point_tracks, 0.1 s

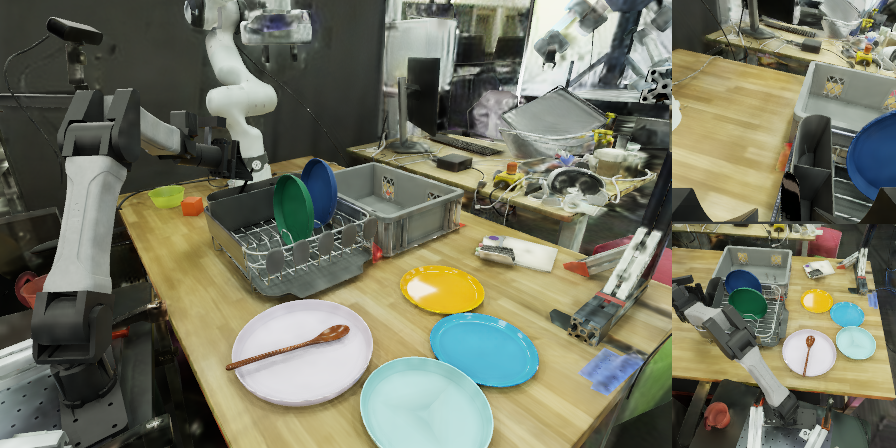R -255 -127 1027, 65 0 76, 75 14 -65, 48. Camera 487, -4 -90 -42
0: (203.8, 173.8, 0.936)
1: (236.7, 177.4, 1.049)
2: (251.2, 178.9, 1.006)

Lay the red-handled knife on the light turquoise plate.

0: (209.4, 175.2, 0.944)
1: (241.2, 179.2, 1.058)
2: (256.0, 180.0, 1.014)
